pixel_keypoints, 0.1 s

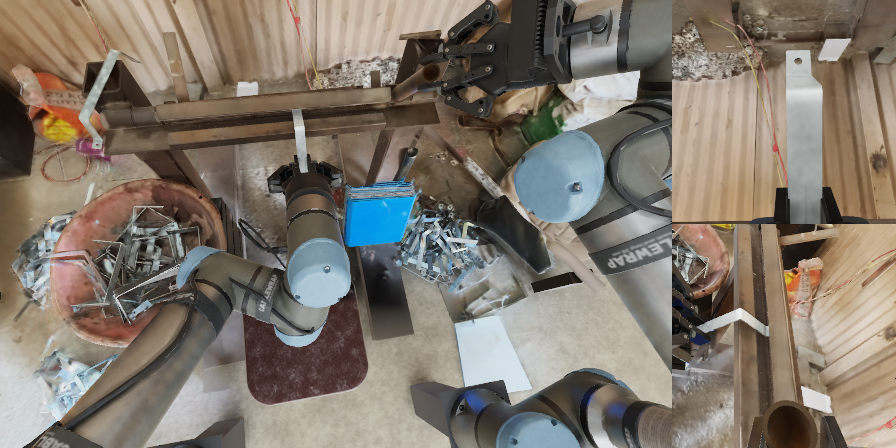R 132 -215 480, -74 -12 67, -1 -98 -19, 31. L -64 -119 643, -16 -59 79, -99 12 -11, 18. Camera 1286, 6 -34 -94

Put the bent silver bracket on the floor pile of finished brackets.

R685224489592292491592231496 L473451478462408489473406486
